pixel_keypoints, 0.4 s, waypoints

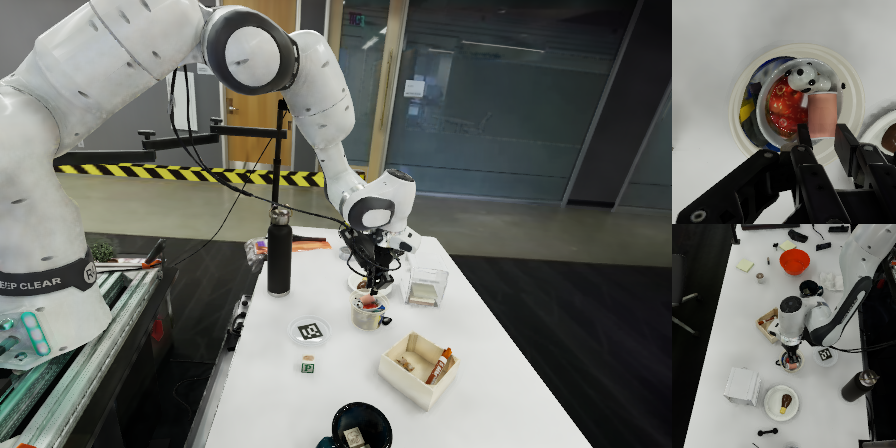R 101 180 920, -13 85 51, -36 -52 77, 25. Camera 615, 10 -92 -38

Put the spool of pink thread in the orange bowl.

R544545510540604508532585515
